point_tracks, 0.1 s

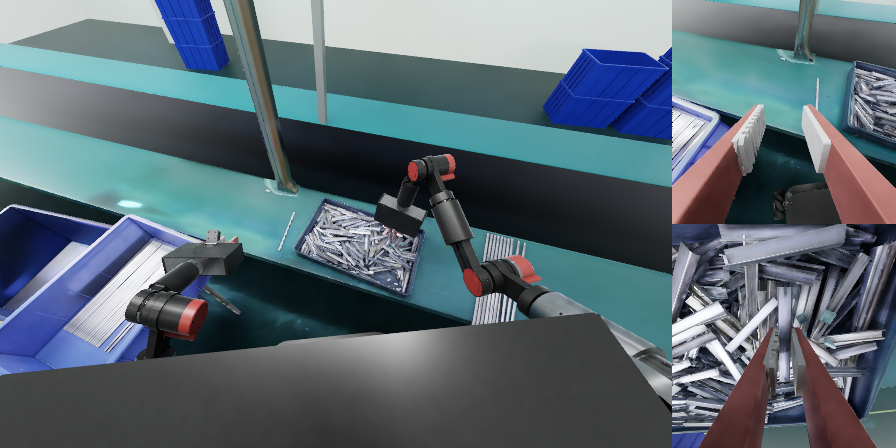R 193 43 793, -1 59 81, 85 42 -30, 9. L -302 47 644, 1 -29 96, 100 0 -1, 30. Base. Head -6 54. Camera 743, 0 -58 -81
0: (399.6, 214.8, 0.696)
1: (387.8, 234.4, 0.797)
2: (395.5, 238.1, 0.789)
10: (204.8, 259.1, 0.529)
11: (237.6, 240.7, 0.644)
12: (219.9, 240.6, 0.645)
base: (0.000, 0.000, 0.000)
head: (-0.098, 0.947)

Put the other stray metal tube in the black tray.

0: (395.8, 215.1, 0.700)
1: (385.6, 235.1, 0.800)
2: (390.9, 237.7, 0.794)
10: (204.7, 259.2, 0.529)
11: (237.4, 240.7, 0.644)
12: (219.9, 240.6, 0.644)
base: (0.000, 0.000, 0.001)
head: (-0.098, 0.946)
